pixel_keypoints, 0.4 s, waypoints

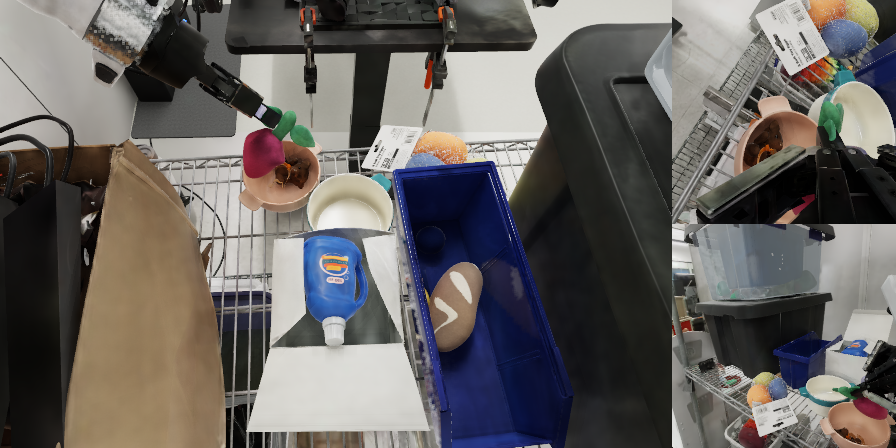R -91 -145 553, 71 39 59, 43 43 -79, 1. Camera 571, 1 -45 -89

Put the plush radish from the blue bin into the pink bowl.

R362270523436348520440351527
